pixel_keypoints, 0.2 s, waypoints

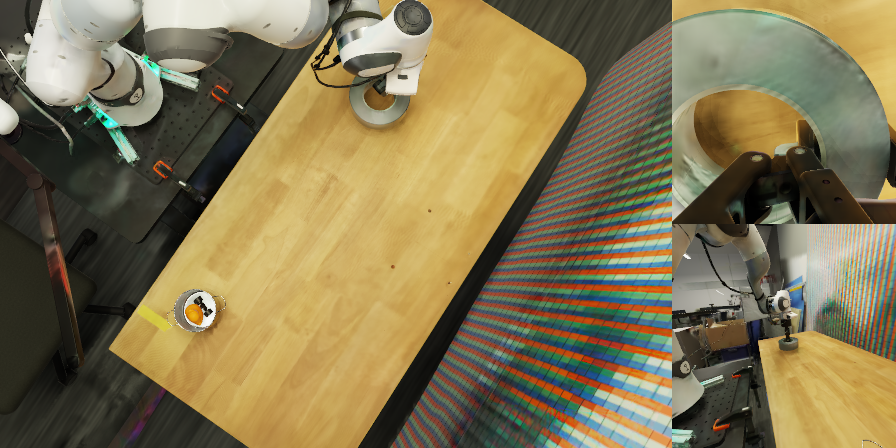R 142 -328 1425, 2 12 99, 76 -65 6, 36. Camera 1429, -1 -11 -99

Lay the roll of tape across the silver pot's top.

R533301466527331470533322468
